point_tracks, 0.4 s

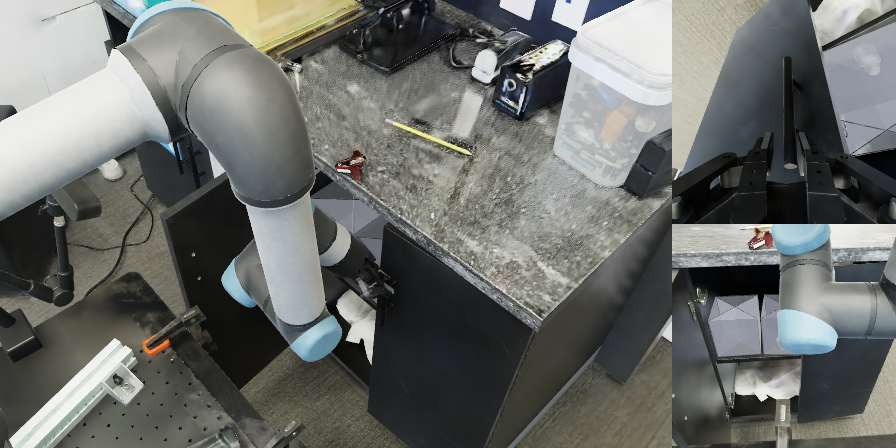R 87 111 1176, 59 46 66, -18 -72 67, 22. Camera 1179, 0 -68 -74
0: (345.2, 255.9, 1.096)
1: (385.2, 292.5, 1.162)
2: (380.0, 274.9, 1.190)

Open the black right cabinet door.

0: (342.4, 264.3, 1.077)
1: (381.3, 299.1, 1.148)
2: (374.4, 281.4, 1.175)
